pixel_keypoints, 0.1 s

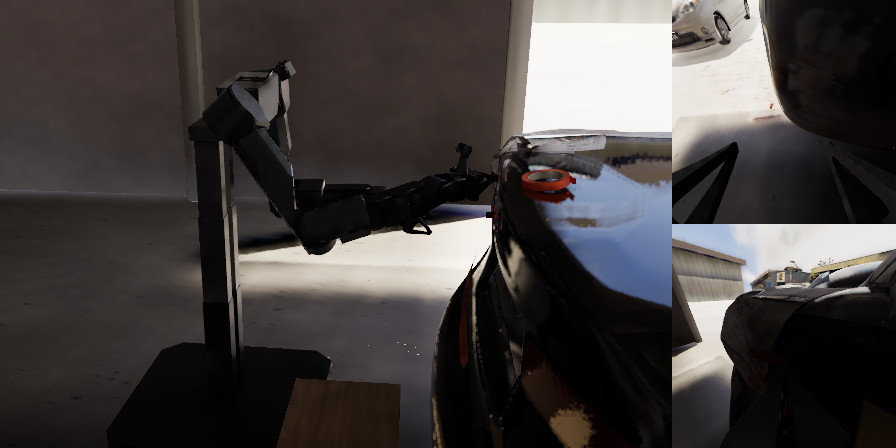R 394 -115 1966, 87 -17 46, 49 29 -82, 1. L 294 1 2451, 86 49 15, -10 46 -88, 99. Base. Camera 1590, 0 -94 -34

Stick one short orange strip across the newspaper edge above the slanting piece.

R615444500648430504658436495 B500500500
